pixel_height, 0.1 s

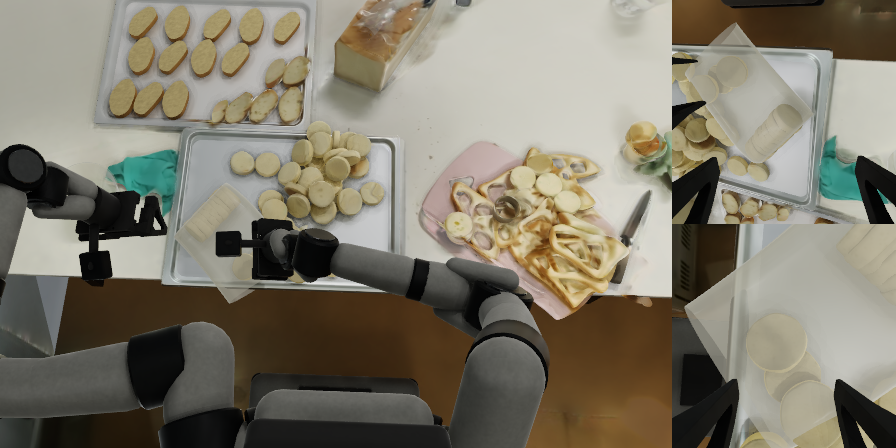R -133 1132 342, -45 89 7, -4 -10 99, 60. L -322 1002 347, 32 95 -2, -95 32 3, 89. Camera 1204, 1 94 34, 100 -1 0

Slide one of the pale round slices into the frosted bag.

R257259070500499500501 L140230202501500500500
